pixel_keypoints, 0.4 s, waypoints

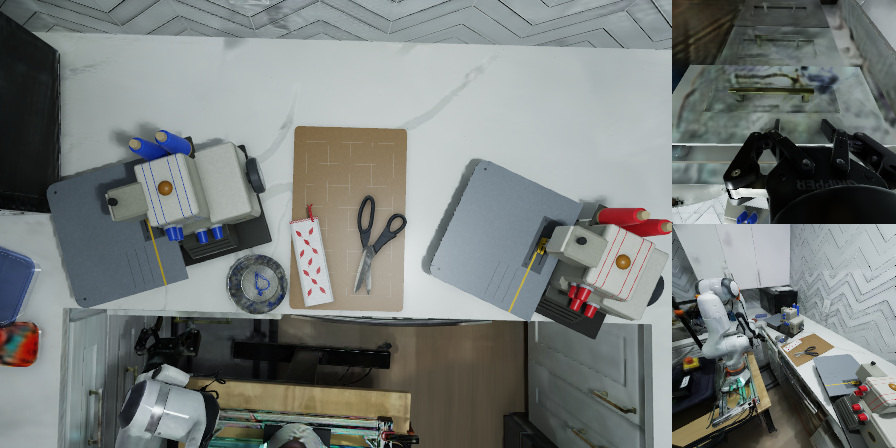R -392 232 1229, 2 -68 73, -100 -3 0, 73. Camera 1147, 0 -3 -100

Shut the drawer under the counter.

R330680507363616502322615502
